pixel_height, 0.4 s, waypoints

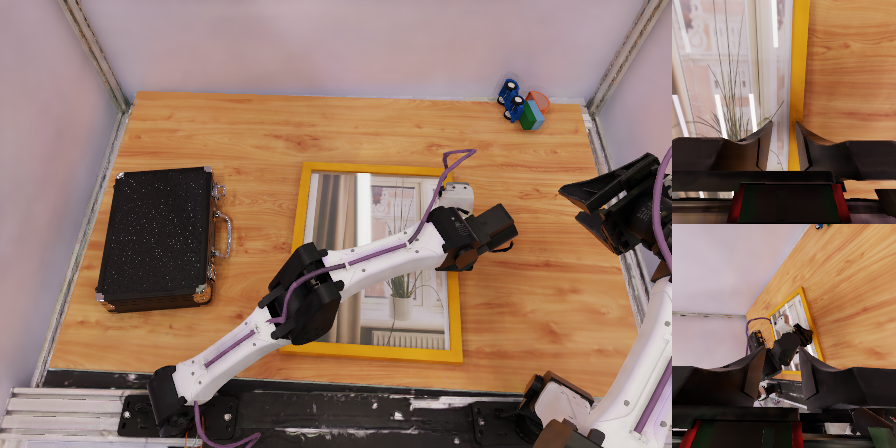R 338 624 409, -21 50 84, 60 75 -30, 54. L 195 912 473, 5 80 60, 100 -2 -6, 37. Camera 950, -1 86 52, 100 2 0

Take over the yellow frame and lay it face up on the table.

R580202325500501500501 L440252060498501503501
